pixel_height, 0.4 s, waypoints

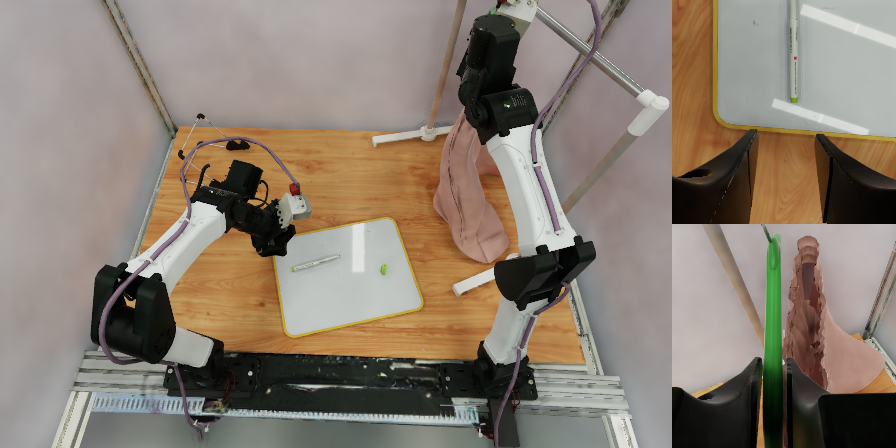R 276 491 687, 33 12 94, 93 12 -35, 12. L -134 821 460, 59 79 17, 29 -1 -96, 39. Camera 963, -1 85 53, 100 1 0

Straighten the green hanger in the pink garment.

R485052475503506502488 L282243142501499500501
